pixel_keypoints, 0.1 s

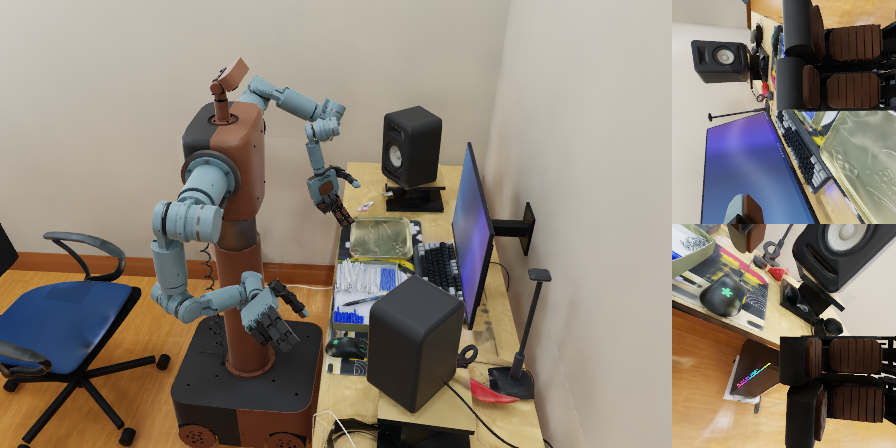R -106 283 1592, 76 58 31, 10 -57 82, 145, tips -79 -43 124, -126 -204 92, -101 -217 86, -14 -82 62, 5 -92 53. L 51 -80 2056, 68 35 -64, -11 92 39, 142, tips -80 48 120, -116 207 90, -90 217 87, -12 82 59, 8 92 54. Camera 1272, 0 -83 -56

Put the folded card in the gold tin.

R426621500456690500465625500 L493439523516487530512426513t500501500i500500500m500500500r500500500l500500499
